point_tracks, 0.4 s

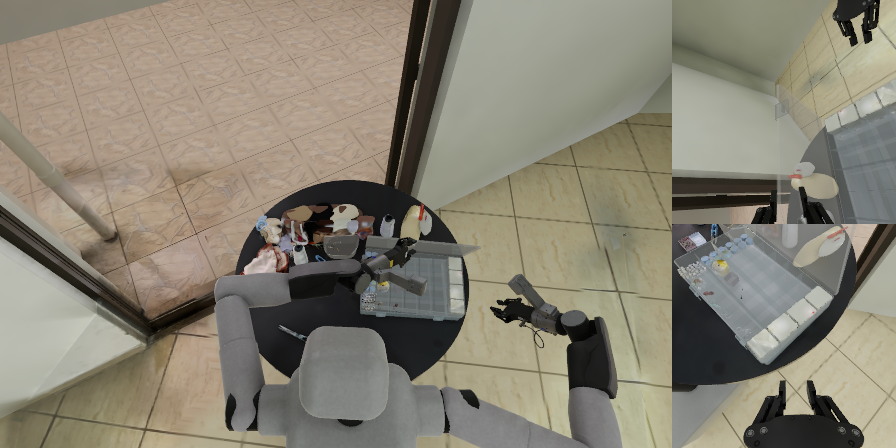R 509 259 1215, -41 -1 91, 77 -55 34, 25. L 234 71 1188, 72 -29 63, -4 89 45, 27. Camera 1327, -1 -53 -85
0: (531.0, 314.9, 1.105)
1: (493.4, 310.9, 1.207)
2: (502.4, 302.0, 1.222)
10: (387.5, 260.7, 1.112)
11: (411.2, 253.6, 1.199)
12: (413.2, 240.3, 1.177)

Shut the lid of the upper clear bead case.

0: (531.0, 314.9, 1.105)
1: (493.3, 311.0, 1.207)
2: (502.4, 301.9, 1.222)
10: (385.1, 286.1, 1.120)
11: (409.0, 276.2, 1.206)
12: (411.1, 264.1, 1.184)
